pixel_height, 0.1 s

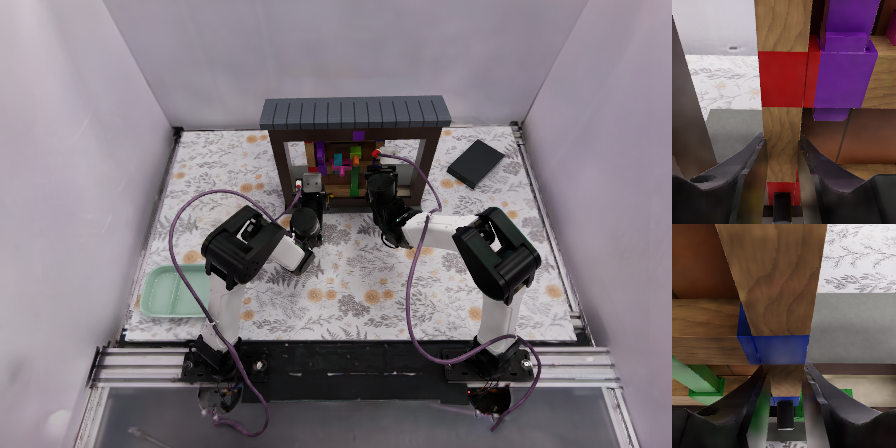R 91 823 636, -2 24 97, 100 2 2, 20. L -80 828 632, 0 -12 99, 100 -3 0, 20. Camera 949, -2 86 51, 100 2 0

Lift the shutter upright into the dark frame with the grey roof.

R377178125500500499515 L312180124501499500513
